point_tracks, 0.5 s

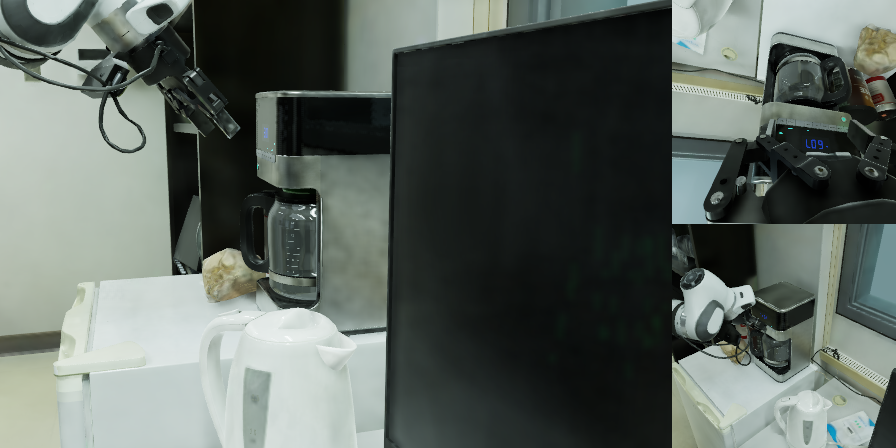R -161 -130 952, 55 69 47, -53 -14 83, 88. Camera 344, 0 -98 -18
0: (166.8, 65.8, 0.896)
1: (238.6, 134.2, 0.907)
2: (209.1, 132.1, 0.997)

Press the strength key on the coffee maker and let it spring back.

0: (164.4, 66.1, 0.894)
1: (236.1, 135.0, 0.905)
2: (206.8, 132.8, 0.994)
